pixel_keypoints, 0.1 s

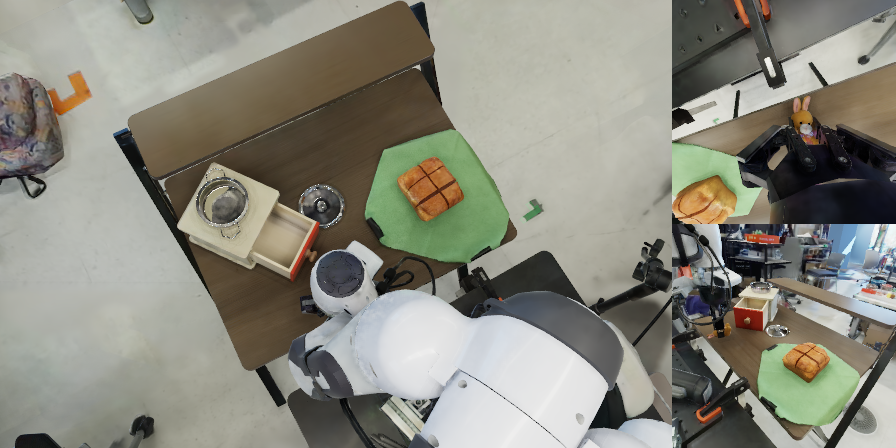R 2 159 1161, -1 26 96, -99 13 -4, 34. Camera 1197, 0 -28 -96

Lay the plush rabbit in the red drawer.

R505599432507609440497614440
